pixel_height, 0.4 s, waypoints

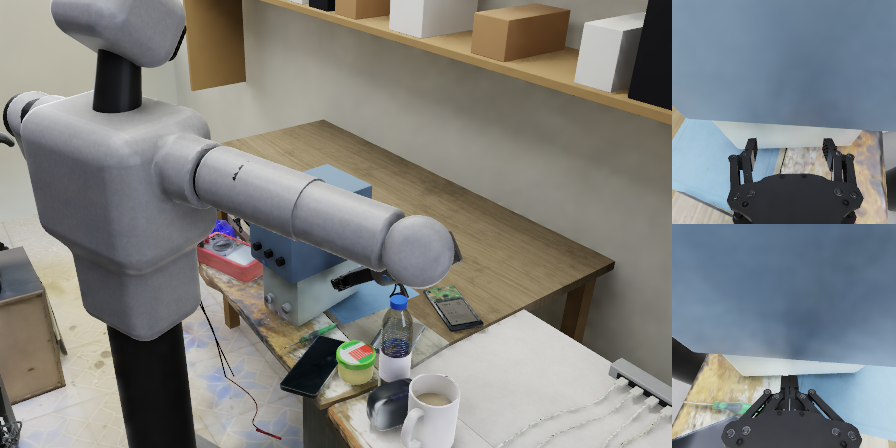R 7 742 1147, -59 58 56, 70 2 71, 0. L -103 742 1277, 67 49 -56, -68 8 -73, 72. Camera 831, 0 47 88, 100 -1 0

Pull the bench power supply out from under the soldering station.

R328276094500500500500 L290251095499501499500
